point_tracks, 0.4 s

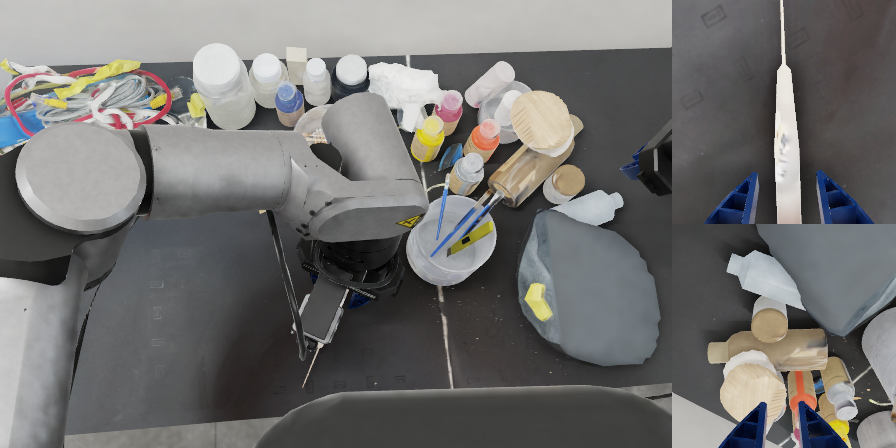R 309 -66 715, -14 12 98, -72 67 -19, 17. L 5 86 852, -12 50 86, -93 -37 8, 31. Camera 885, 0 -23 -97
0: (712.3, 130.4, 0.597)
1: (645.3, 148.5, 0.718)
2: (622.5, 171.6, 0.711)
10: (353.4, 248.3, 0.749)
11: (320.7, 285.9, 0.854)
12: (359.0, 301.4, 0.850)

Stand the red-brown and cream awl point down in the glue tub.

0: (712.4, 130.5, 0.597)
1: (645.3, 148.5, 0.718)
2: (622.4, 171.7, 0.711)
10: (353.1, 250.6, 0.758)
11: (321.4, 288.3, 0.863)
12: (358.3, 303.1, 0.859)
